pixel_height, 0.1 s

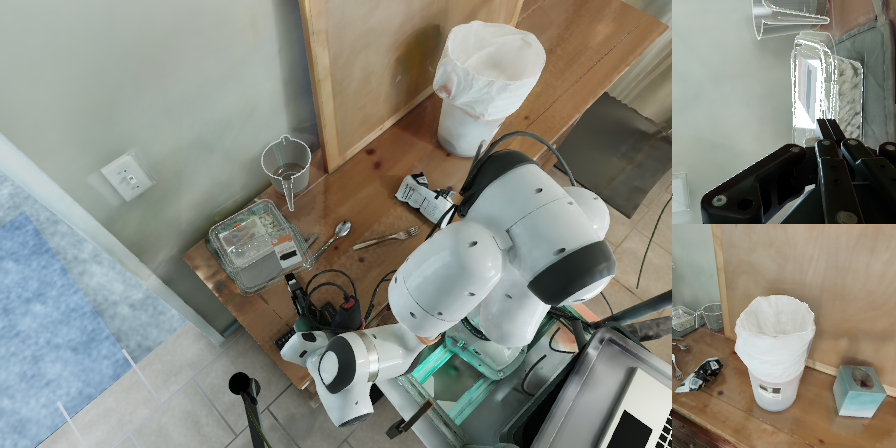R -118 945 337, -40 24 88, 10 97 -22, 2. Camera 1073, -1 89 45, 100 2 0

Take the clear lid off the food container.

R308287127503516499498
